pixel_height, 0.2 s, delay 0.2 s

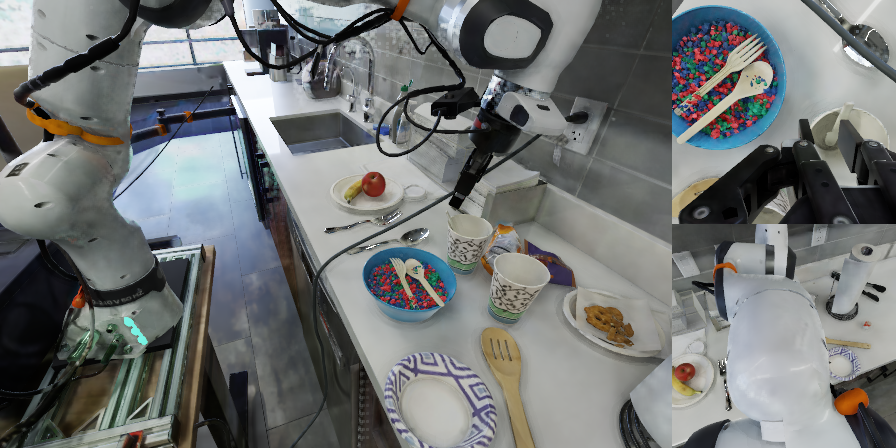R 223 318 543, -24 97 9, 51 5 86, 26. Camera 506, -2 56 83, 100 3 0

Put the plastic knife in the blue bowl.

R466196183508493506501
